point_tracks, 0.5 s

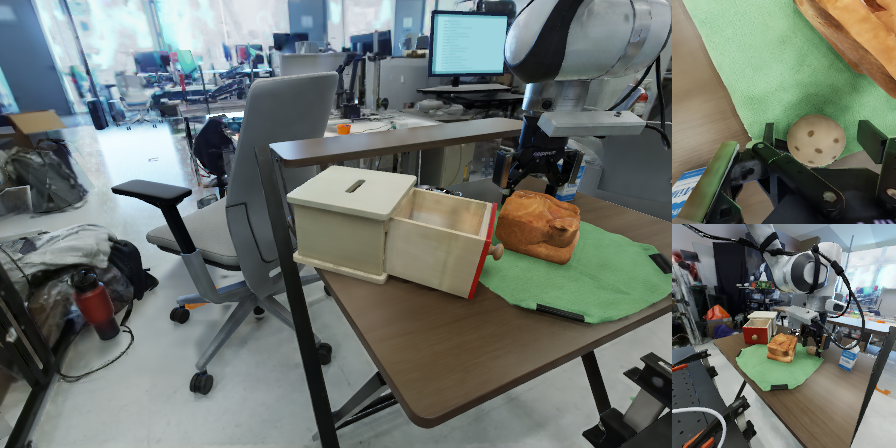R 363 -38 622, 2 90 43, -100 5 -6, 79. Camera 281, -2 -89 -46
0: (542.9, 140.2, 0.570)
1: (552.0, 202.9, 0.624)
2: (502.0, 205.4, 0.619)

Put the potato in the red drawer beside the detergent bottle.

0: (538.7, 142.1, 0.579)
1: (547.1, 202.8, 0.636)
2: (498.1, 205.5, 0.631)
